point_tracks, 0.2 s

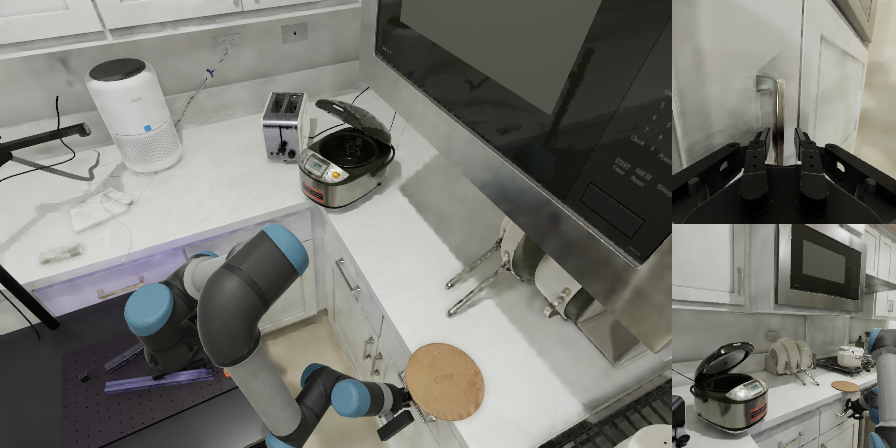R 202 478 1045, 61 34 71, -69 68 27, 29. Camera 927, 0 -70 -72
0: (387.3, 399.3, 0.960)
1: (416.9, 394.8, 1.039)
2: (403.5, 404.9, 1.052)

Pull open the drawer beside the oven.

0: (387.7, 399.9, 0.960)
1: (417.3, 395.4, 1.039)
2: (403.9, 405.4, 1.053)
